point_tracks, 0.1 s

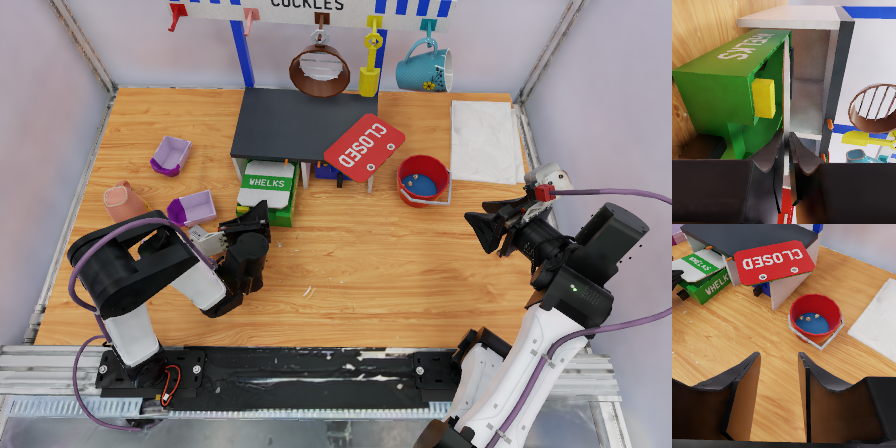R 241 -23 683, -53 -64 55, 84 -47 26, 33. L -165 -38 892, -18 -78 61, 3 -62 -78, 5. Camera 855, 2 -46 -89
0: (537.7, 259.9, 0.617)
1: (467.9, 217.8, 0.676)
2: (491.9, 203.0, 0.690)
10: (264.3, 251.5, 0.820)
11: (259.7, 202.9, 0.883)
12: (261.0, 210.3, 0.902)

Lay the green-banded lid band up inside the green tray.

0: (537.7, 259.9, 0.617)
1: (467.8, 217.9, 0.676)
2: (491.9, 203.0, 0.690)
10: (266.7, 248.4, 0.822)
11: (262.1, 200.4, 0.885)
12: (263.2, 206.3, 0.901)
